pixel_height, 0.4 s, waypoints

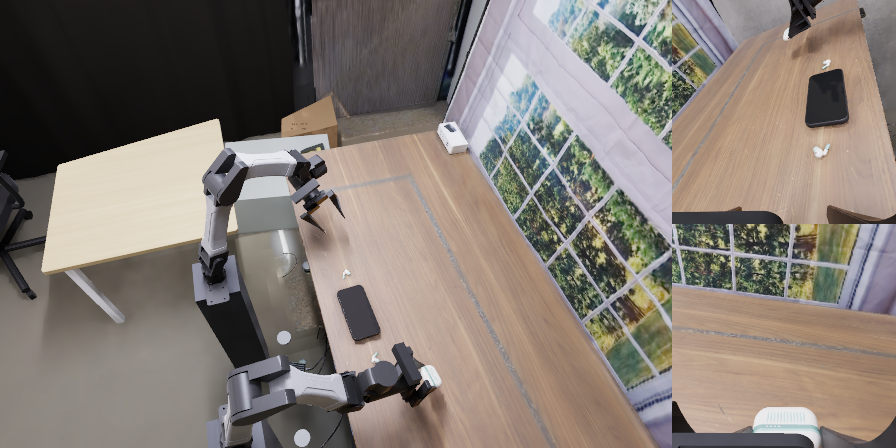R 232 1102 325, 91 25 33, 36 -9 -93, 58. L -7 1082 803, 60 37 -71, -79 42 -45, 74. Camera 1197, 0 80 59, 100 0 0

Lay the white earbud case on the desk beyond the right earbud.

R445405068510531501459 L333223116500500500499
